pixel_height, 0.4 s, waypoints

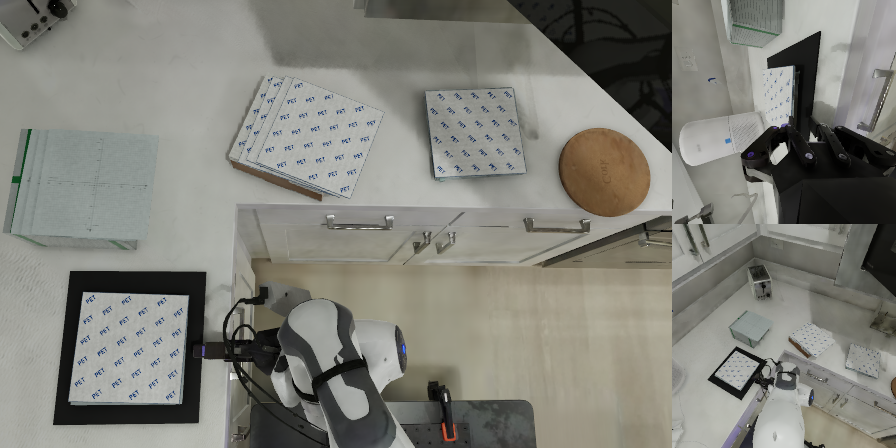R -158 952 5, -89 46 0, 46 89 -1, 30. Camera 990, 6 97 23, 100 -6 0

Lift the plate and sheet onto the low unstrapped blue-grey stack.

R181347037501500503501
